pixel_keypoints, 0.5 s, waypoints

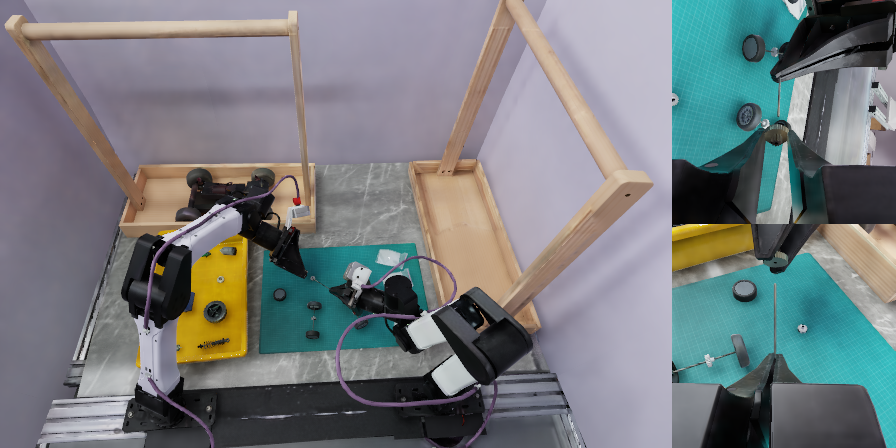R -5 168 962, -89 -27 38, 42 -80 42, 1. L -84 115 951, 86 47 21, 22 3 -98, 19. Camera 972, 1 -57 -82

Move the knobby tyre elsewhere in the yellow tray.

R542624500497603501499596498 L423534494467568496465566489
